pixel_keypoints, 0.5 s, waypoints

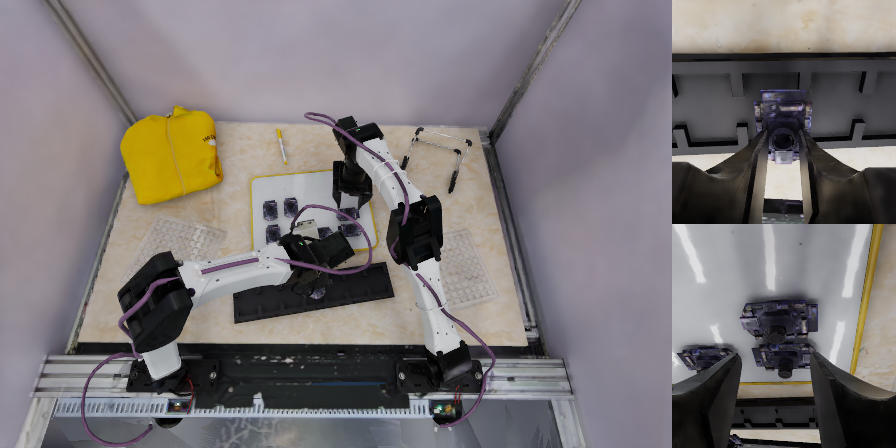R 35 -58 1011, -10 39 92, 100 5 8, 51. L -52 144 904, 0 12 99, 98 -20 3, 22. Camera 931, 2 -46 -89

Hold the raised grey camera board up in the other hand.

R522457441483473428520468467 L447556471471553466464557473
